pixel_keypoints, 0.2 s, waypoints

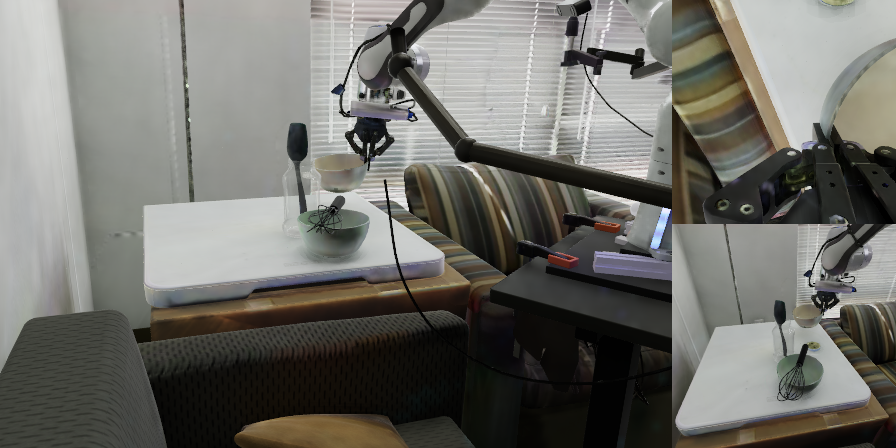R 79 -152 1525, -9 92 39, -100 -9 -1, 4. Camera 405, 1 -96 -28

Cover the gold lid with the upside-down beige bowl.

R527316476531384487525385486
